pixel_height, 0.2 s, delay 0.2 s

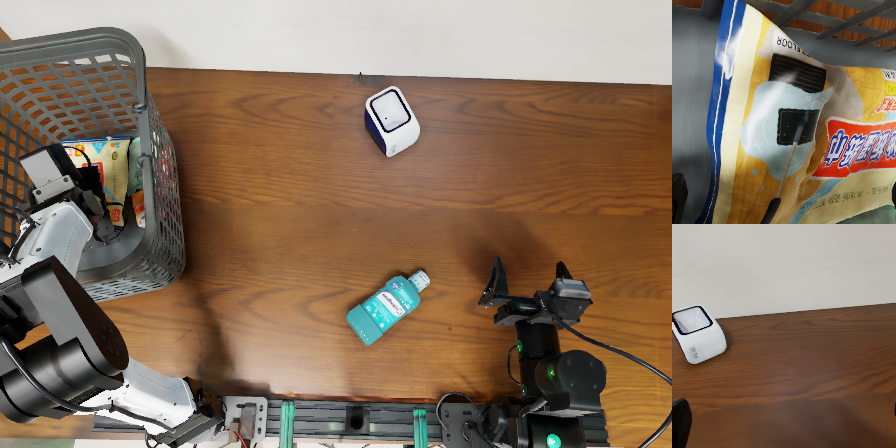R 313 630 165, 9 9 99, 100 3 -9, 97. L -453 727 301, -42 83 36, -20 -47 86, 96. Camera 819, 1 94 35, 100 -1 0

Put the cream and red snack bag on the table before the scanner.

R528267189500500500500 L090209073497497505501
